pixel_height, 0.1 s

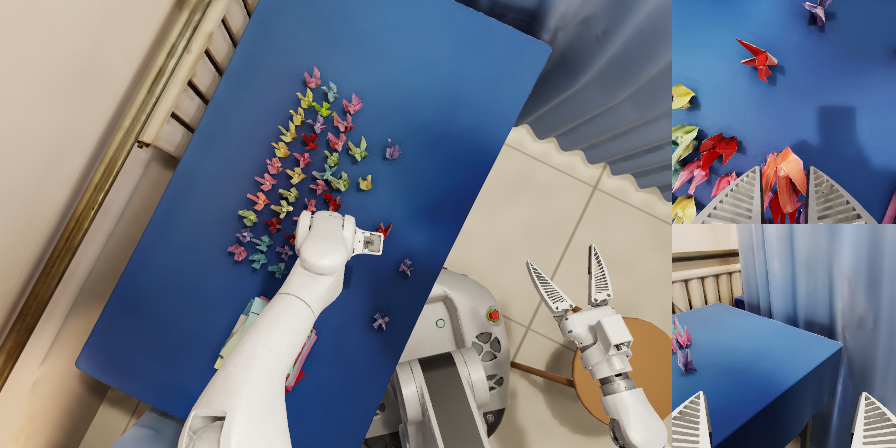R 447 1058 -15, -22 38 90, 97 0 24, 119. L -18 1116 20, 0 100 0, -11 0 -99, 36. Camera 1269, -1 100 5, 100 1 0

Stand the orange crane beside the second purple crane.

L331240166501500499499
